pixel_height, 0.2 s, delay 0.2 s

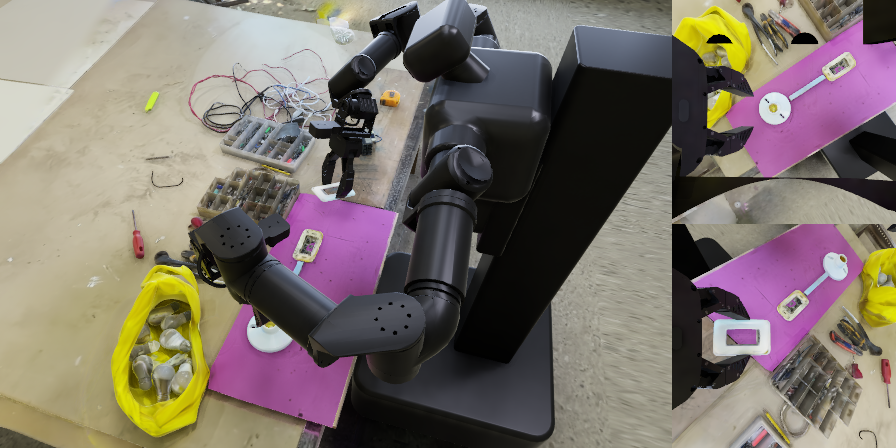R -6 919 928, -23 93 -27, -49 12 86, 71. L -169 826 482, 0 100 0, 64 0 -77, 62. Camera 995, 0 75 66, 100 0 0

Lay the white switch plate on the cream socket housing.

R325203079502464503459 L253310169500500500501
